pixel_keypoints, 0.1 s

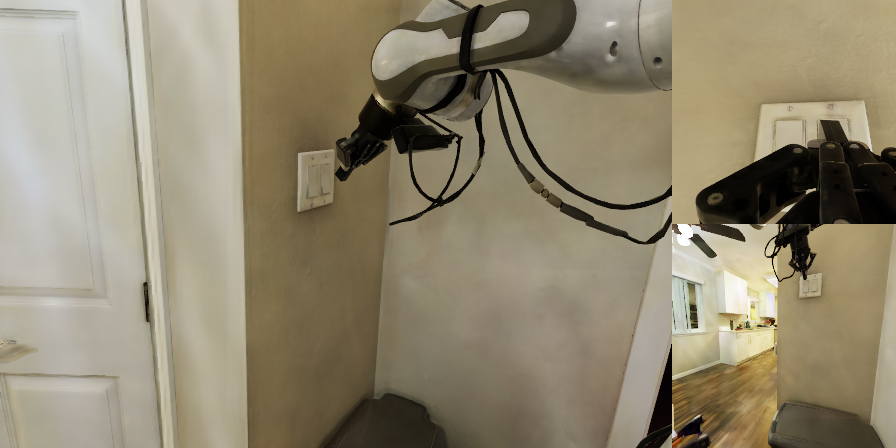R 15 -98 827, -48 63 61, -67 18 -72, 0. Camera 663, 2 -96 -27

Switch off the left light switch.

R540351506510421508501422502
